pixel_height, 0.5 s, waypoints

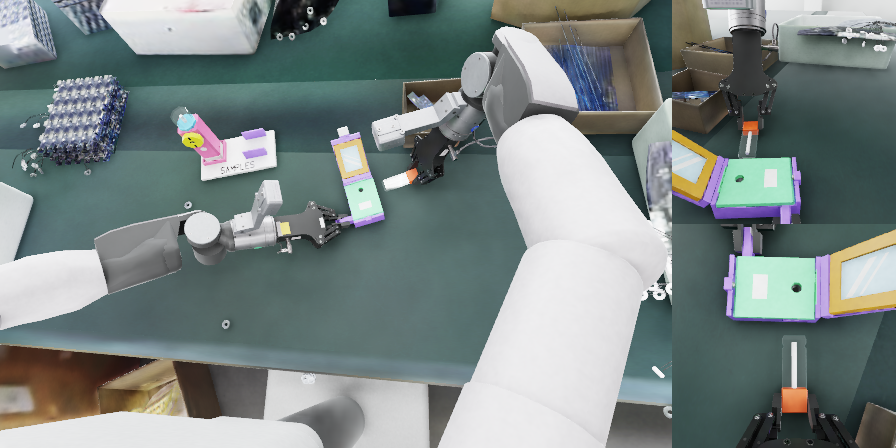R 27 713 357, -41 90 -10, -23 1 97, 24. L -121 721 269, 89 41 21, 23 -1 -97, 10. Camera 737, -17 92 34, 98 18 0

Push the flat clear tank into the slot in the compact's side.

R412174023499501502487 L343221016500500500490
